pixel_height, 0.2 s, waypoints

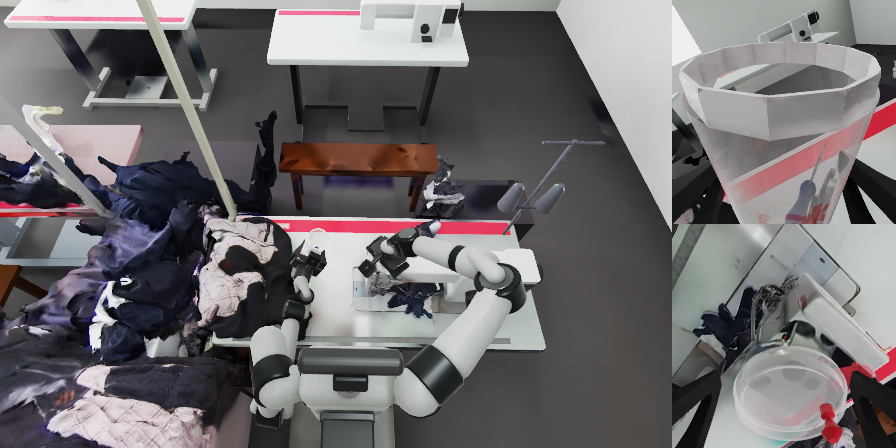R 159 1102 518, 1 100 0, -63 1 78, 88. L -84 1155 614, 27 4 96, 89 37 -27, 72. Camera 1349, 0 85 52, 100 0 0

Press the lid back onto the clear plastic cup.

R386264246501501501502 L318248178495499492496
